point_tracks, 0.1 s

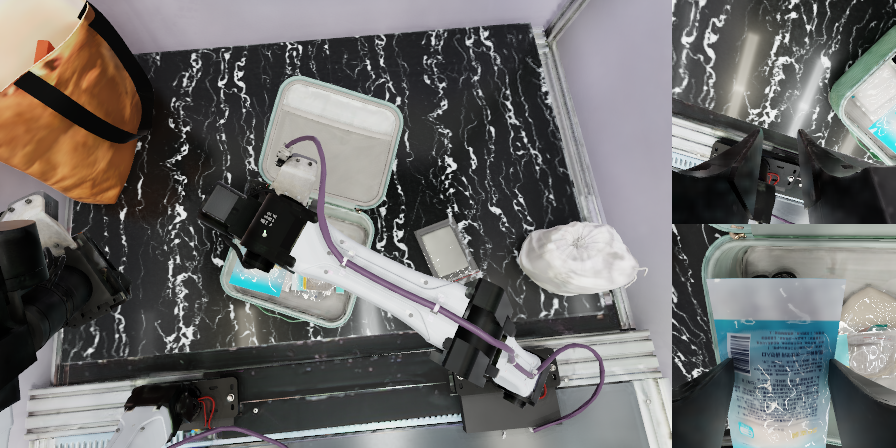R -108 11 657, -6 -22 97, 95 30 13, 74. L -317 85 514, -21 -23 95, 90 -43 9, 30. Camera 768, 0 -23 -97
0: (268.2, 248.8, 0.540)
1: (250.6, 222.1, 0.651)
2: (300.9, 237.7, 0.663)
10: (70.0, 325.8, 0.400)
11: (128.1, 276.1, 0.517)
12: (94.6, 291.6, 0.512)

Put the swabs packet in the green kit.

0: (272.3, 252.3, 0.582)
1: (269.4, 229.0, 0.697)
2: (296.1, 237.4, 0.701)
10: (69.9, 325.8, 0.400)
11: (128.2, 276.0, 0.516)
12: (94.5, 291.6, 0.512)
